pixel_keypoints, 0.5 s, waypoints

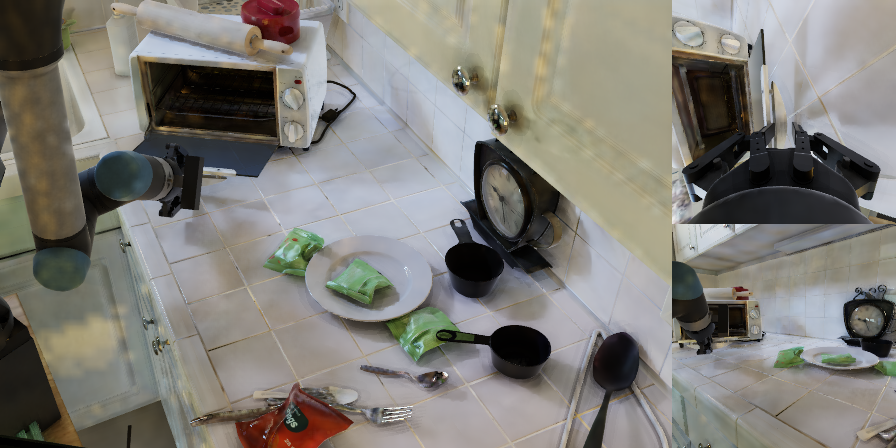R -287 -79 1476, 14 -2 99, -11 99 3, 30. Camera 903, -1 -78 -62

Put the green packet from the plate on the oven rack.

R321431480346404482344468482
